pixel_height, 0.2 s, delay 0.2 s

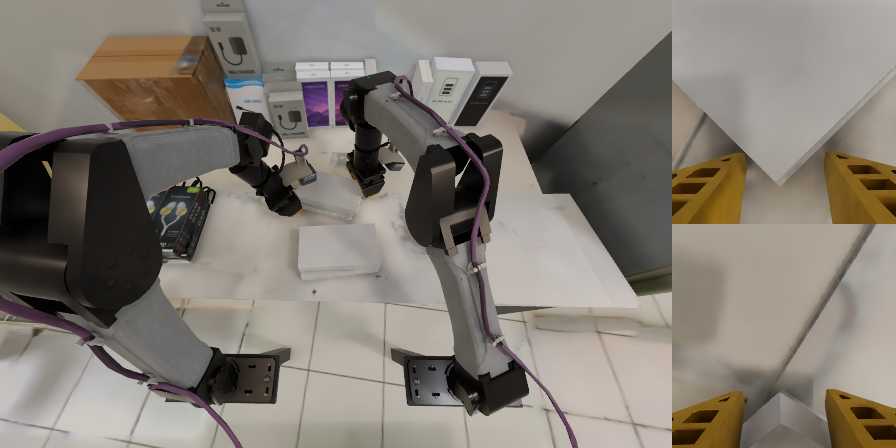R 66 494 349, 2 99 -13, 42 -13 -90, 43. L -121 498 306, 35 93 9, 48 -9 -87, 42. Camera 525, -1 90 43, 100 2 0

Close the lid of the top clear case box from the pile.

R357190035496498506501 L293202027499500500501
